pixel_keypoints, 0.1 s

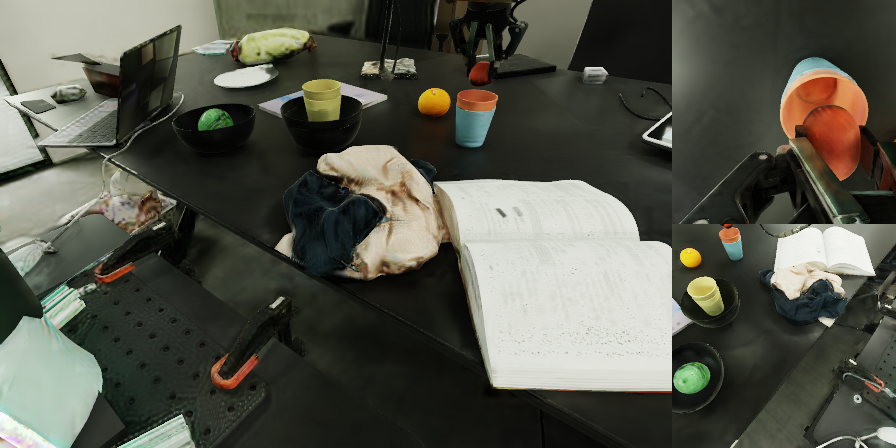R 279 -292 762, 13 74 66, -75 -36 55, 40. Camera 371, -3 -81 -59

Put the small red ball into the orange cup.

R654172502650276517640274488
